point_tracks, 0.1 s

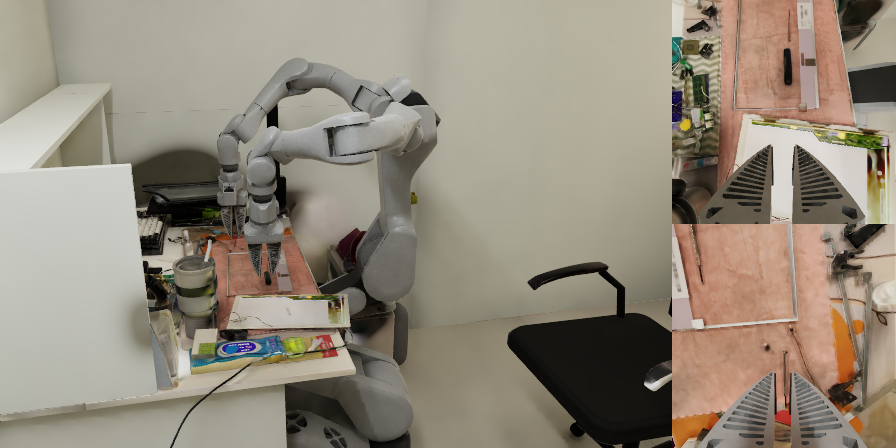R -354 35 2126, 0 91 42, -100 3 -7, 18. L -195 128 1670, -3 82 57, 99 -5 14, 27. Base. Camera 805, 0 -94 -34
0: (232.8, 202.4, 2.075)
1: (240.6, 233.7, 2.127)
2: (229.7, 234.0, 2.125)
10: (264.0, 235.2, 1.602)
11: (273.9, 269.9, 1.674)
12: (257.0, 271.0, 1.667)
base: (0.000, 0.000, 0.000)

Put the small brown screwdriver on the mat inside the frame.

0: (232.7, 202.3, 2.075)
1: (240.7, 233.7, 2.127)
2: (229.4, 234.0, 2.125)
10: (263.8, 235.5, 1.598)
11: (274.0, 270.2, 1.670)
12: (256.6, 271.3, 1.663)
